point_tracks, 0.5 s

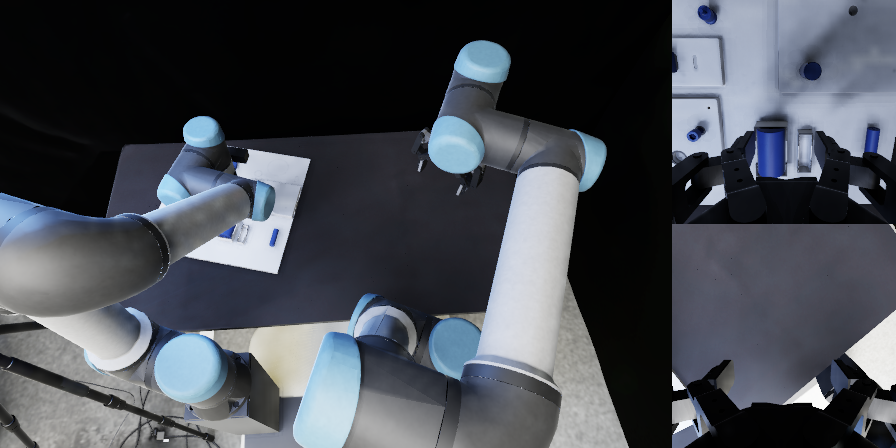R 216 -93 852, 0 50 87, 77 56 -32, 85. L -271 -42 1091, 0 51 86, 98 17 -10, 53. Camera 1007, 0 -50 -87
0: (455.2, 139.4, 0.748)
1: (419.7, 165.8, 0.869)
2: (462.9, 192.3, 0.835)
10: (222.4, 180.8, 0.988)
11: (246.6, 210.3, 1.087)
12: (220.2, 205.9, 1.095)

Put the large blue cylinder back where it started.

0: (455.2, 139.4, 0.748)
1: (419.6, 165.8, 0.869)
2: (462.9, 192.4, 0.835)
10: (212.2, 193.7, 0.978)
11: (237.6, 221.7, 1.079)
12: (210.9, 217.2, 1.086)
